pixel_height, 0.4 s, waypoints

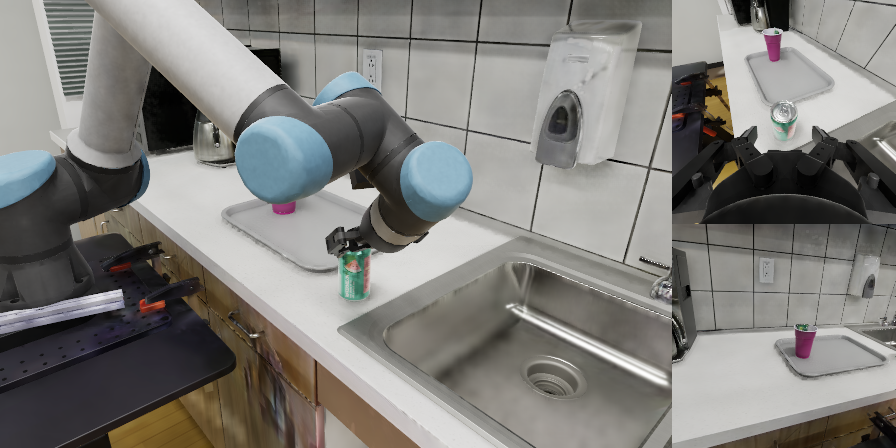R 48 344 689, -20 65 73, 96 0 27, 85. Camera 467, 0 40 92, 100 0 0

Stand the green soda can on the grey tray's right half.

R355258076500500500496
